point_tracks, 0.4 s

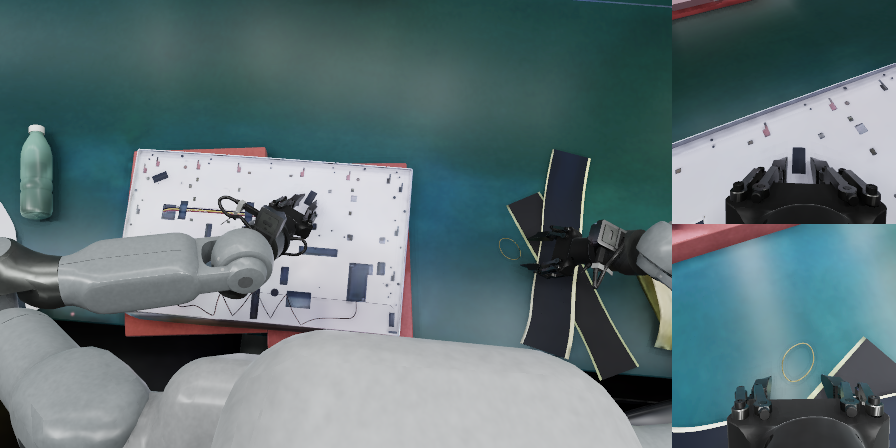R 401 59 1050, -39 7 92, 33 -92 21, 58. L -56 -49 1022, 31 -40 86, 87 48 -9, 28. Camera 1073, 0 -22 -97
0: (575.9, 251.3, 0.940)
1: (523.5, 270.2, 1.042)
2: (532.9, 235.1, 1.059)
10: (285.2, 223.9, 0.918)
11: (318.8, 205.6, 1.019)
12: (298.4, 194.4, 1.024)

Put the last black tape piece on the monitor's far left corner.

0: (575.8, 251.3, 0.940)
1: (523.4, 270.4, 1.042)
2: (532.9, 235.0, 1.059)
10: (285.1, 224.7, 0.920)
11: (312.8, 203.0, 1.023)
12: (304.3, 198.4, 1.024)
